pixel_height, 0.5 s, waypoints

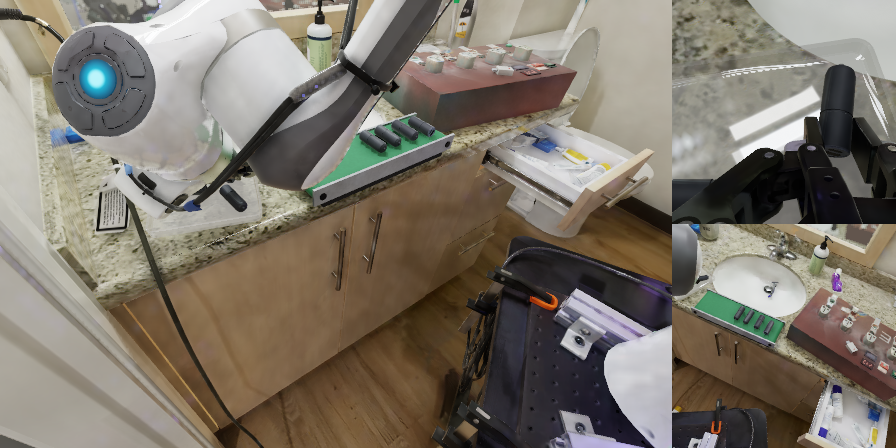R -166 332 451, -6 71 70, 100 -1 9, 23. Camera 354, 3 70 71, 100 -4 0

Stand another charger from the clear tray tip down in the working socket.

R261116103508537538477
